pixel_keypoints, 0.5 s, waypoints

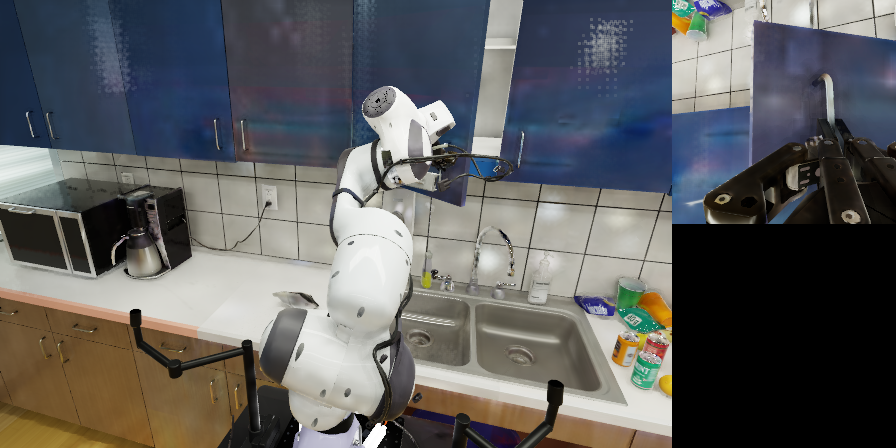R 263 -145 1014, 54 22 81, -78 -24 58, 6. Camera 1102, 0 -93 -37

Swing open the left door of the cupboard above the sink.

R551389462577421465571418461
